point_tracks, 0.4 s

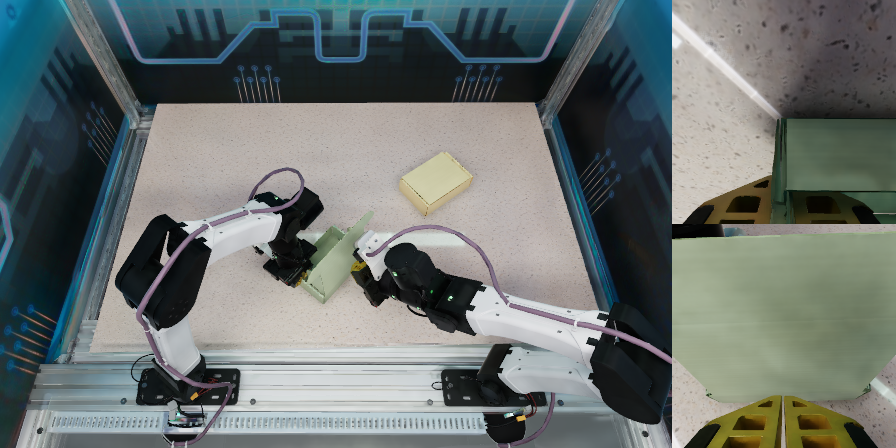R 44 88 901, -62 -19 76, 66 -65 38, 0. L -82 120 987, 14 60 79, 64 -66 39, 6. Camera 946, 0 -50 -86
0: (401.6, 284.9, 0.810)
1: (354.7, 271.1, 0.897)
2: (361.1, 264.3, 0.905)
10: (286.4, 248.5, 0.892)
11: (302.7, 274.4, 0.992)
12: (294.8, 282.7, 0.982)

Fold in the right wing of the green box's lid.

0: (402.5, 284.0, 0.806)
1: (354.8, 269.3, 0.892)
2: (361.2, 262.4, 0.900)
10: (286.5, 248.4, 0.892)
11: (302.0, 275.2, 0.991)
12: (295.9, 281.7, 0.983)
